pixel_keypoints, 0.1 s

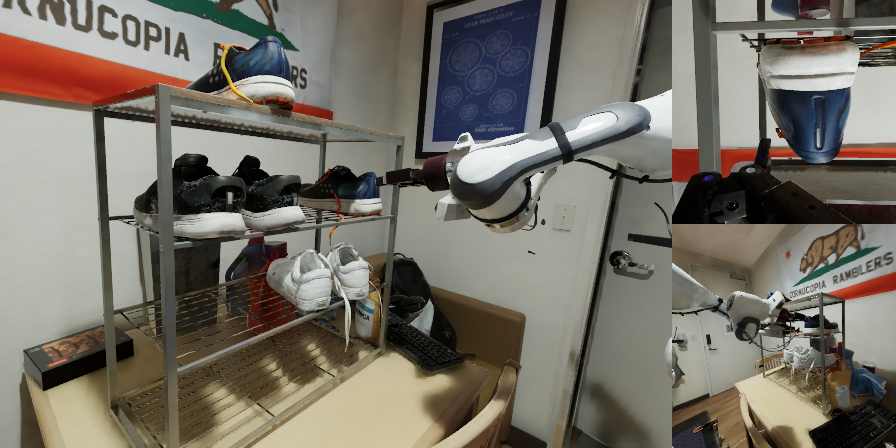R 126 -99 818, -71 7 70, -70 5 -71, 87. Camera 541, 6 -98 -16

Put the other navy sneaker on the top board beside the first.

R584429535556439531529439535
